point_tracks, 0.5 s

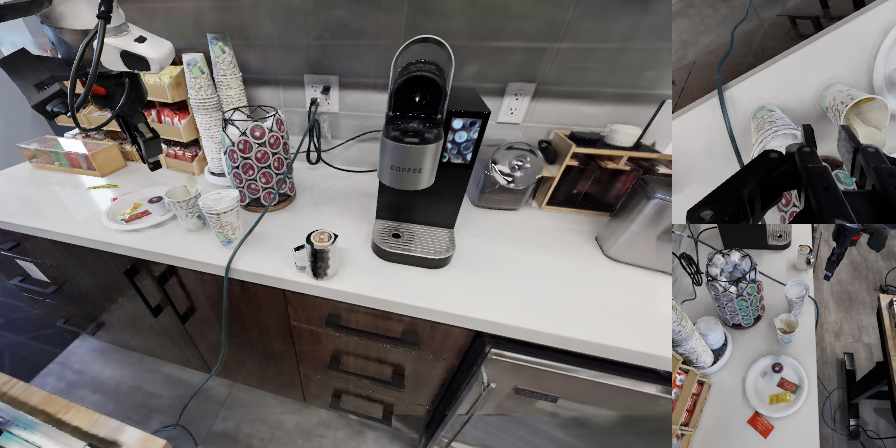R -342 -118 502, -14 64 76, -73 -58 36, 24. Camera 473, -1 -80 -60
0: (120.3, 95.2, 0.411)
1: (156.3, 166.2, 0.494)
2: (144.7, 154.2, 0.510)

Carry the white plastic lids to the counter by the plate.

0: (177.5, 130.4, 0.418)
1: (200.4, 187.5, 0.514)
2: (191.5, 170.8, 0.528)
